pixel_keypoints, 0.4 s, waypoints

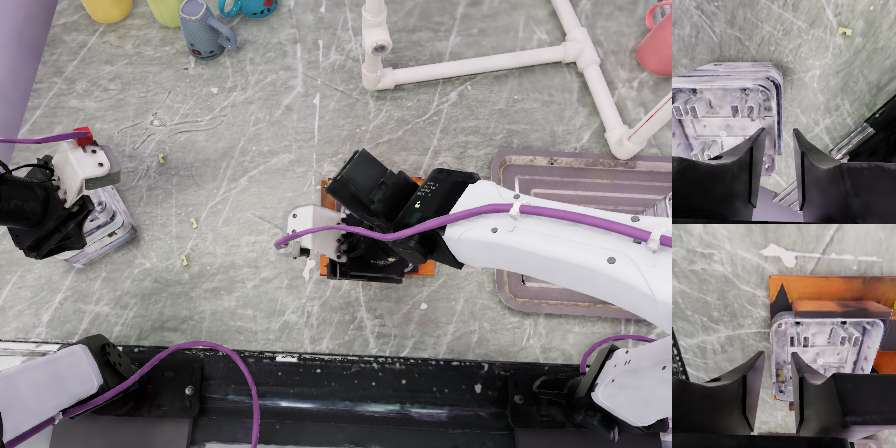R 47 56 683, -37 30 88, -1 -95 32, 30. L -350 10 651, 34 12 93, 56 77 -30, 30. Camera 706, -2 -34 -94

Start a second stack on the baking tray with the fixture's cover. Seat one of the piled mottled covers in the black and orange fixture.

R580532511539592510538540511 L152493500247531502233488501
